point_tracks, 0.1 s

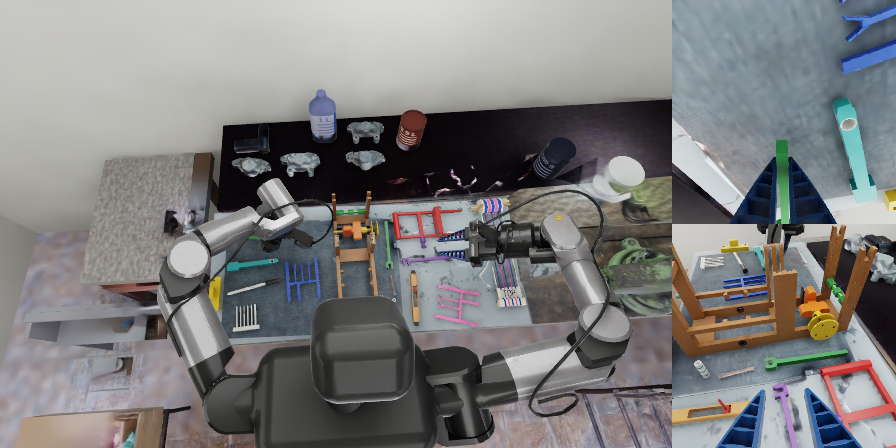R 293 62 1033, -85 11 52, 11 -92 38, 30. L -204 51 1161, -23 34 91, -23 89 -39, 8. Camera 1133, -2 -39 -92
0: (488.6, 243.0, 0.971)
1: (442.4, 255.4, 1.023)
2: (442.5, 238.2, 1.042)
10: (272.9, 227.6, 1.052)
11: (268.7, 244.6, 1.156)
12: (271.3, 236.5, 1.166)

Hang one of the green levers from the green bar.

0: (488.6, 242.8, 0.971)
1: (442.4, 255.5, 1.023)
2: (442.5, 237.9, 1.042)
10: (271.3, 225.8, 0.992)
11: (270.9, 242.4, 1.100)
12: (272.8, 236.2, 1.107)
